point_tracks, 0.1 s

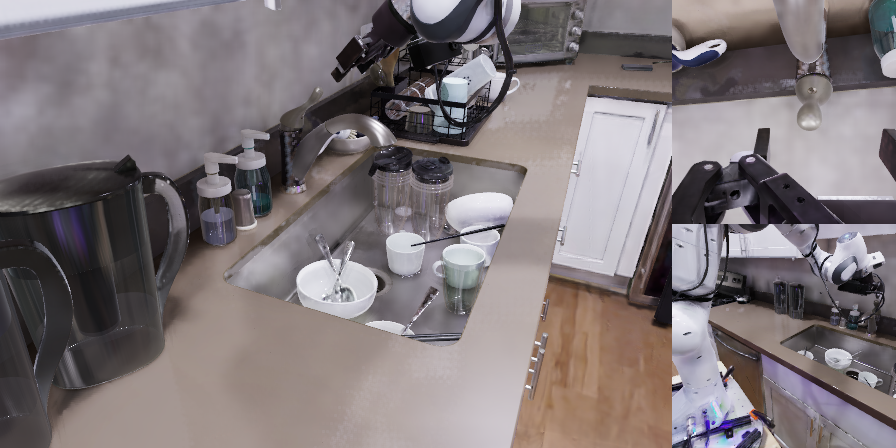R 23 -280 973, -56 42 71, -60 38 -70, 75. Camera 489, 0 -88 -48
0: (389.9, 28.0, 0.888)
1: (363.1, 67.8, 1.006)
2: (332.9, 77.2, 0.940)

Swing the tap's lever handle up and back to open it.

0: (384.5, 42.9, 0.909)
1: (353.0, 82.9, 1.013)
2: (336.2, 88.4, 0.976)
